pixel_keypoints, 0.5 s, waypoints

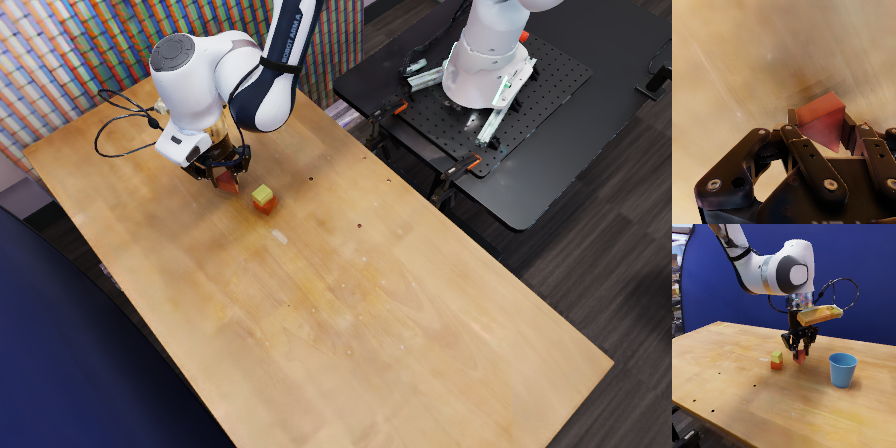R -235 -94 955, 0 45 89, 98 -18 9, 41. Camera 861, -1 -45 -89

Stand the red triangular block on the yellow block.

R384374458393429464403427461
